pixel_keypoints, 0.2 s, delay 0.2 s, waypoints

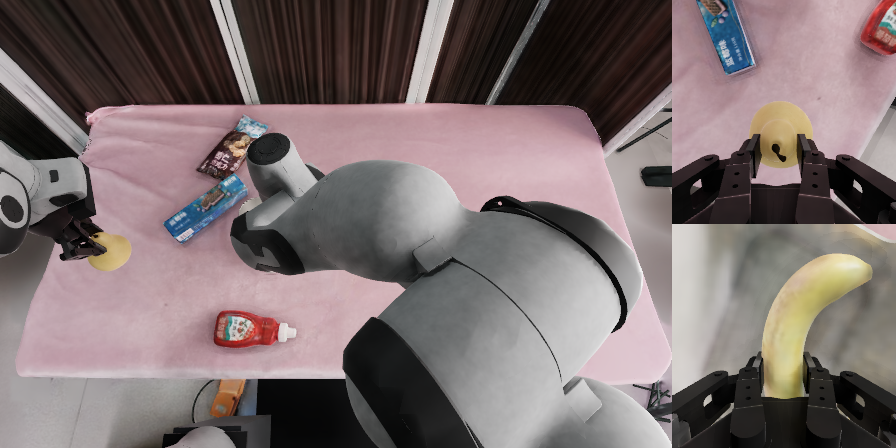R -91 19 875, 4 42 91, 61 71 -35, 31. L -444 29 687, 3 40 91, 38 84 -38, 30. Camera 864, -3 -40 -92

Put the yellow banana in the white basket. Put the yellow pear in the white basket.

R456487536460514526465522540 L213482500261530509259516492
